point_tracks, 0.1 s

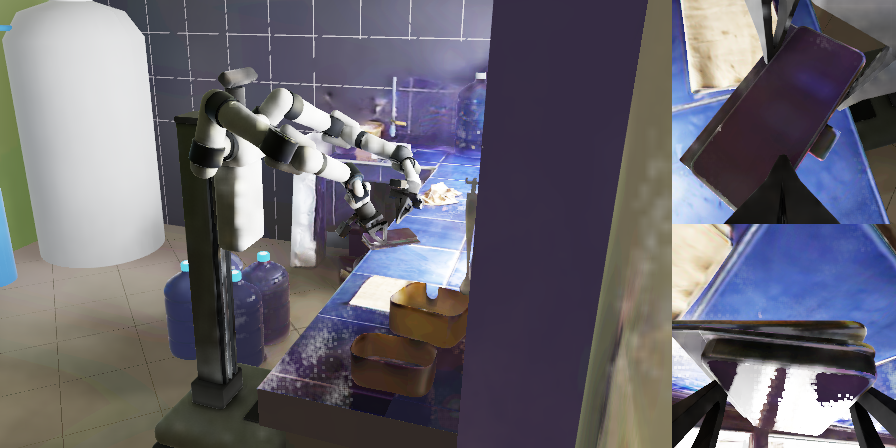R 134 40 1941, 43 78 46, -34 -33 88, 74. L 199 -13 1979, -38 90 -24, -82 -20 54, 0. Camera 819, 0 -94 -34
0: (362.9, 206.8, 1.886)
1: (384.6, 242.1, 1.900)
2: (372.6, 231.8, 1.982)
10: (410.9, 187.1, 2.007)
11: (395.3, 219.4, 1.984)
12: (400.7, 220.6, 1.974)

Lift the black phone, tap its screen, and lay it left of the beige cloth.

0: (364.6, 205.6, 1.895)
1: (383.5, 238.6, 1.927)
2: (376.5, 232.8, 1.974)
10: (411.2, 188.8, 2.005)
11: (395.9, 221.3, 1.982)
12: (401.3, 222.5, 1.971)
